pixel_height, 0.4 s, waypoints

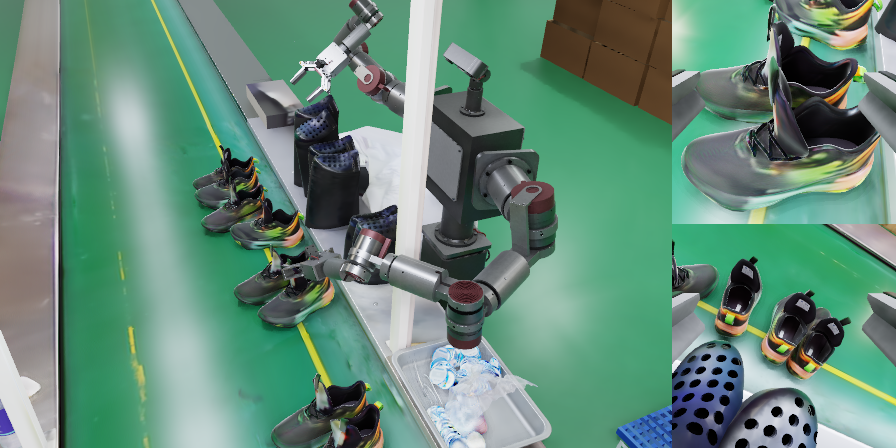R -125 845 2021, -74 61 -29, -59 -37 72, 82. L -103 1063 1372, -43 50 75, 85 -6 53, 83. Camera 1267, 0 56 83, 100 0 0

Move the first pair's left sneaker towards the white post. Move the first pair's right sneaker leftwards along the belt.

R300094428504494493500
